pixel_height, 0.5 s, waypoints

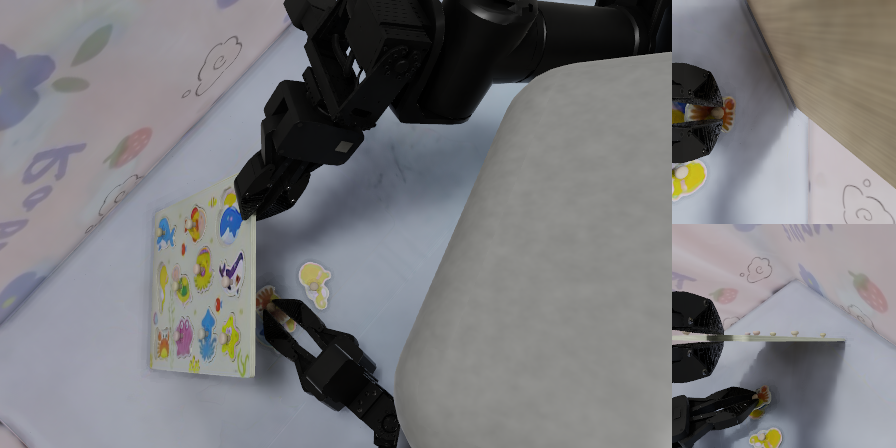R -93 641 135, -52 72 -46, 81 59 2, 6. L -86 841 37, -65 48 58, 67 1 74, 12. Camera 883, 0 98 19, 100 0 0

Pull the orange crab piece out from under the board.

R251212243500500500494 L274322044500500500488
